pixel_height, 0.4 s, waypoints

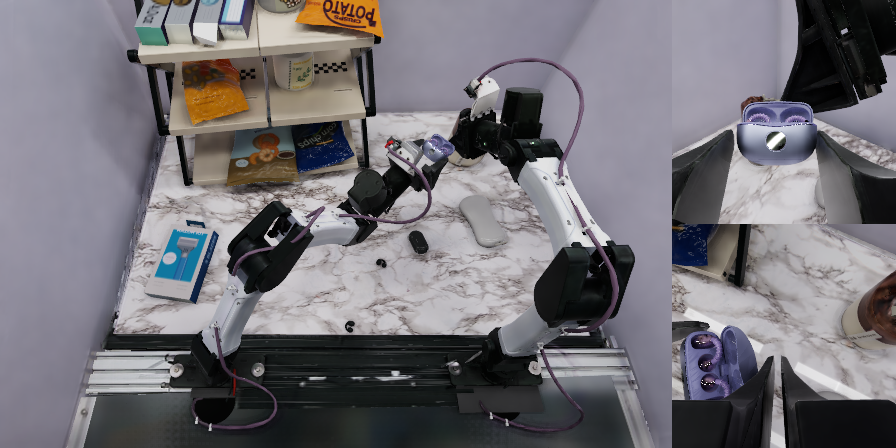R 275 711 640, -43 49 76, 87 1 49, 5. L 219 710 600, 70 -33 63, 66 -1 -75, 63. Camera 959, 1 86 50, 100 -1 0

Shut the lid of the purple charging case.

R454139255500499500499 L432152247500499501459
